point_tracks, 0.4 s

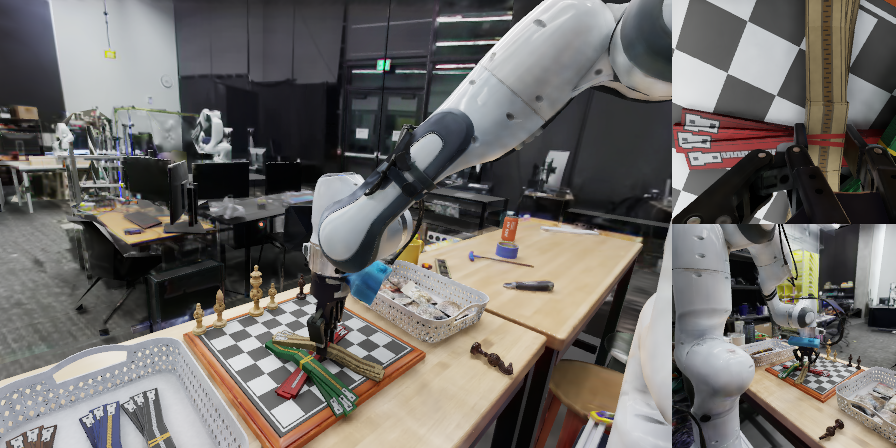R -21 243 650, -7 97 24, -38 20 -90, 27. Camera 443, 6 -97 -24
0: (329.4, 290.2, 0.620)
1: (330.4, 339.2, 0.671)
2: (320.7, 352.0, 0.628)

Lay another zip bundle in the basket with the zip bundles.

0: (329.5, 289.2, 0.620)
1: (327.8, 341.8, 0.658)
2: (323.7, 347.2, 0.640)
